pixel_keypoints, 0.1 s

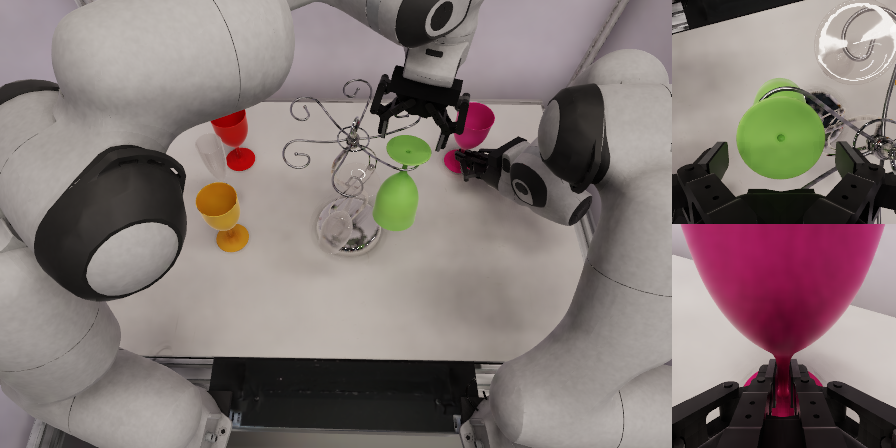R 317 -171 1145, -50 -45 74, 84 -48 27, 9. L 124 -140 756, -8 62 78, -96 -26 11, 85. Camera 947, -1 -50 -87

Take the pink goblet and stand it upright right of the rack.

R663427506624404507630398505 L588289510541373509606395505
